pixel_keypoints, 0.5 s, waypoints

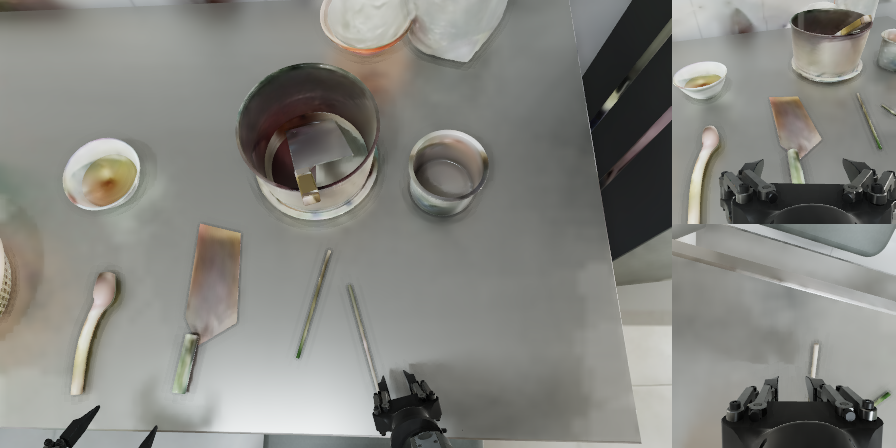R 92 240 791, -5 -17 98, -97 26 0, 33. L -285 265 687, 28 -53 80, 95 24 -18, 89. Camera 878, -7 -32 -94

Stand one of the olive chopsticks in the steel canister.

R551789538554722532524734532
